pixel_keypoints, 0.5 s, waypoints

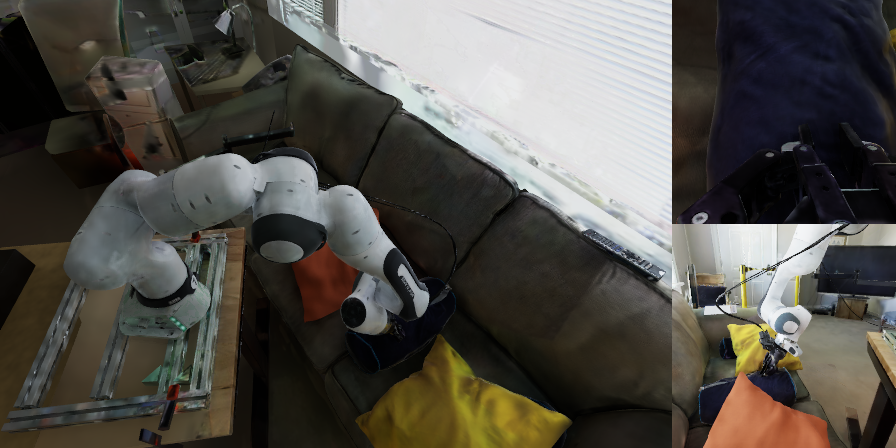R 191 324 1068, 44 33 84, 57 62 -54, 25. Camera 1353, 0 -63 -78

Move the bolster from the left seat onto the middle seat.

R547644511556645504560652517
